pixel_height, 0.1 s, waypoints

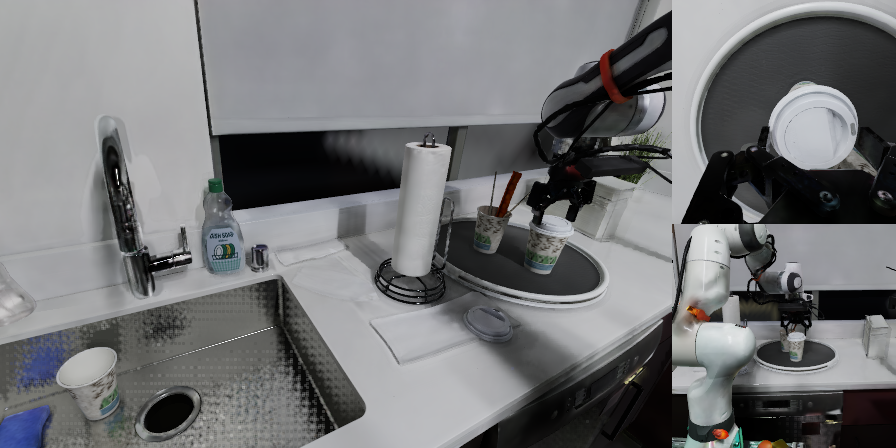R 532 295 713, 5 100 3, -98 6 -18, 88. Camera 441, 2 41 91, 100 -4 0

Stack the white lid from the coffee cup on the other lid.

R553223147500500500500
